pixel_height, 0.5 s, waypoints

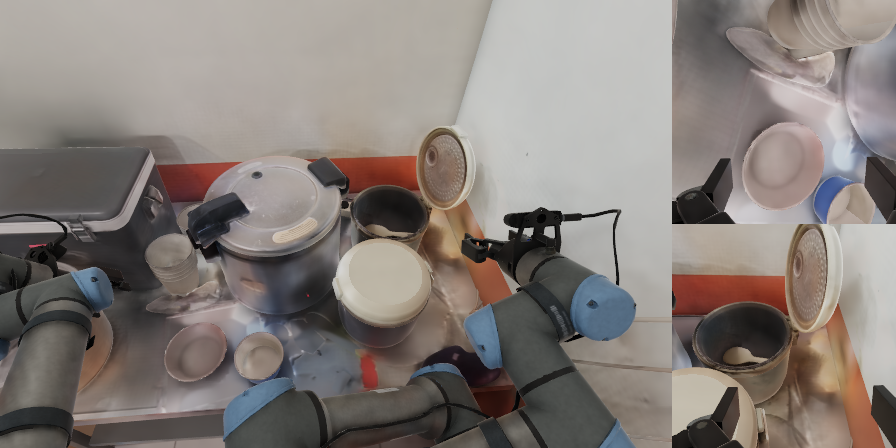R 323 548 476, -5 52 86, 100 -3 7, 88. L -512 728 423, 29 90 33, 76 -42 50, 87. Camera 999, 1 73 68, 100 -1 0

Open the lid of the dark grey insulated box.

L094278341495477500501
